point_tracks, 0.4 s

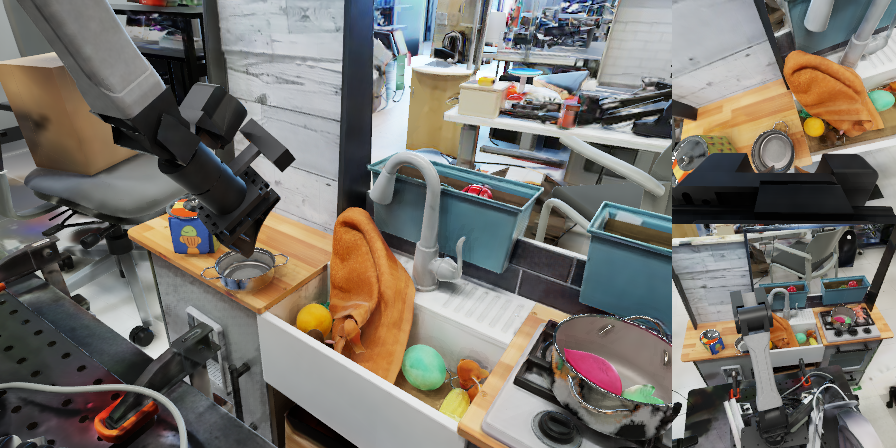R -143 33 674, 37 44 82, 60 56 -57, 30. Camera 599, 0 -88 -47
0: (190.2, 208.9, 0.576)
1: (233.4, 236.4, 0.688)
2: (249.3, 255.9, 0.660)

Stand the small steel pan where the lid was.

0: (196.3, 209.9, 0.578)
1: (239.6, 236.7, 0.690)
2: (254.9, 256.6, 0.661)
